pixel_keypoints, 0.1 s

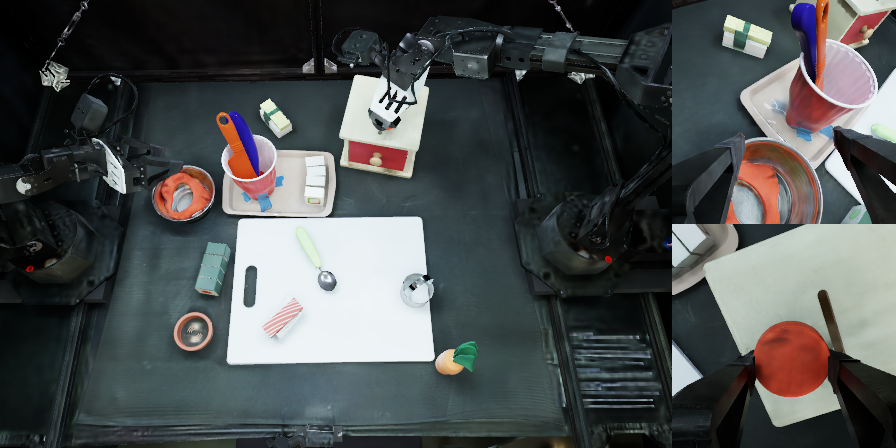R 91 -198 850, -21 26 94, 51 -79 34, 43. L -293 -115 818, 75 -26 60, 65 45 -61, 60. Camera 843, 0 -40 -91

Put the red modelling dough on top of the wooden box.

R571290520541360519557327516 L262422500344415500325390500
